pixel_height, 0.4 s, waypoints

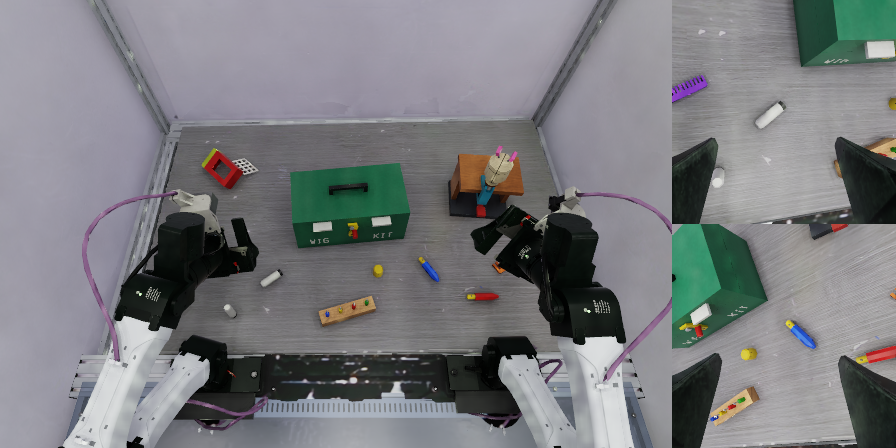R 290 707 360, -7 56 83, 84 48 -26, 87. L -226 738 362, 17 63 76, 97 -24 -1, 87. Camera 955, -2 87 50, 100 2 0

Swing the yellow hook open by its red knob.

R469255212509486495500
